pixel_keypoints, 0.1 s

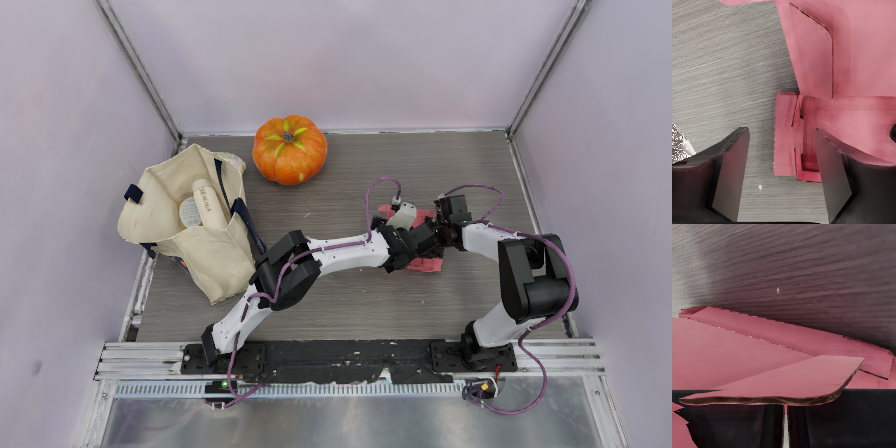R 215 77 1043, -39 11 91, 85 43 31, 0. L 119 54 1022, -6 -29 95, 95 27 15, 56. Camera 962, -2 -50 -87

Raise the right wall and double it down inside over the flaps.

R604540503575544504580548503 L549558513550538513528528511
